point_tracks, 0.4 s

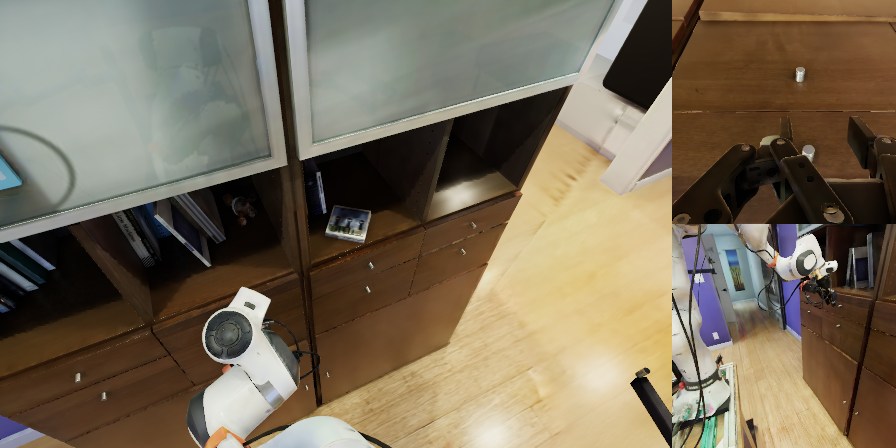R -223 260 865, -19 29 94, -91 31 -29, 45. Camera 1123, 0 -67 -74
0: (237.2, 335.6, 0.752)
1: (253.5, 330.8, 0.874)
2: (226.2, 341.8, 0.855)

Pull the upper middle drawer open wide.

0: (236.1, 333.3, 0.753)
1: (252.6, 327.8, 0.876)
2: (225.0, 338.8, 0.857)
